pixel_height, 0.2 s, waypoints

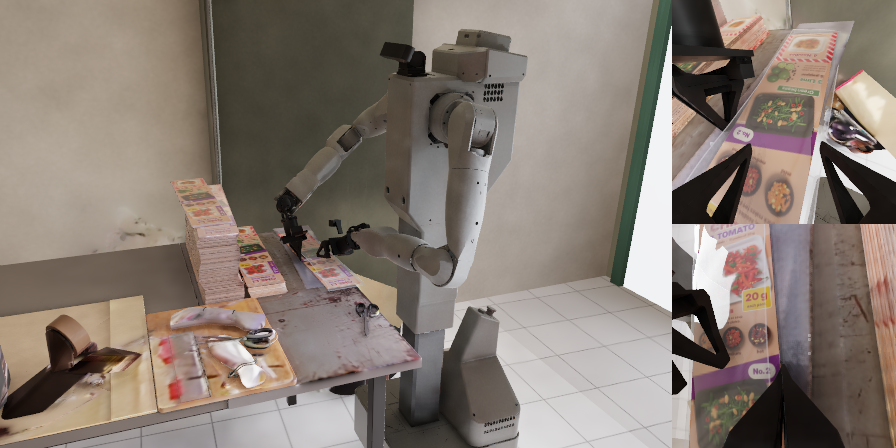R -135 879 2043, 29 84 -46, -94 15 -31, 0. L -36 873 2071, -64 56 53, 72 19 67, 79. Camera 899, 0 34 94, 100 0 0

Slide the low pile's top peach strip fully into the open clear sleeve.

R303258017502500496500 L326254025498499500501
